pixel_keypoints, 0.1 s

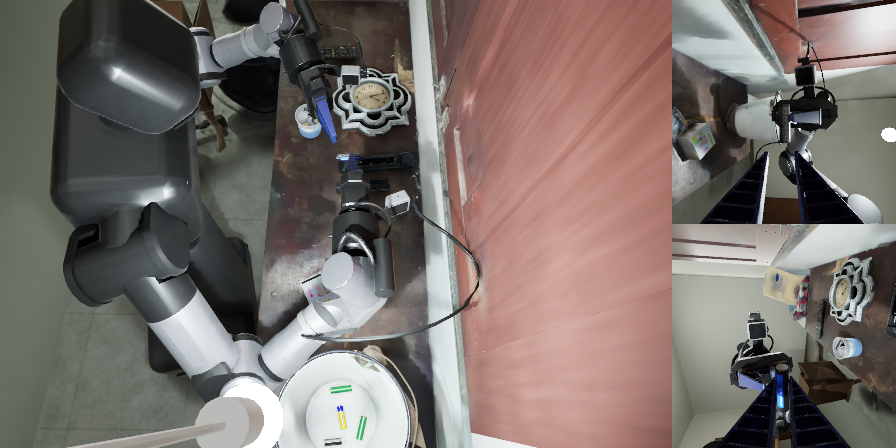R 35 -134 897, 6 -84 54, 4 54 84, 13. L -4 -186 916, 41 89 -21, -3 -22 -98, 28. Camera 1117, 0 -38 -93

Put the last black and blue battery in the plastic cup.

R514471503517395508517405496 L477300498499360493500377499
